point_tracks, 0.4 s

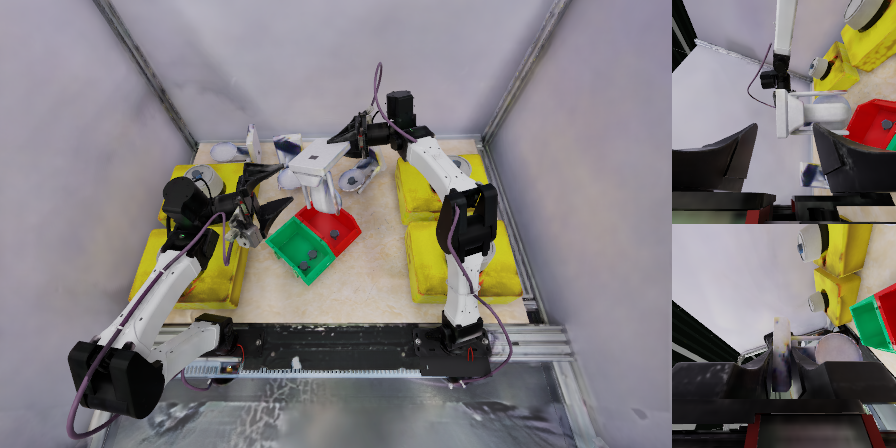R -9 -201 746, -98 7 16, 16 75 64, 24. L -117 -85 643, 97 -23 4, 15 74 66, 82. Camera 857, -3 -49 -87
0: (379.9, 140.2, 0.727)
1: (331.2, 137.5, 0.732)
2: (334.0, 153.2, 0.760)
10: (229.4, 197.9, 0.638)
11: (288.9, 203.6, 0.677)
12: (276.7, 165.6, 0.610)

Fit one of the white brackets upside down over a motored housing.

0: (379.9, 140.2, 0.727)
1: (332.0, 141.9, 0.739)
2: (333.3, 149.1, 0.752)
10: (231.7, 198.5, 0.649)
11: (290.0, 204.2, 0.689)
12: (278.5, 166.7, 0.623)
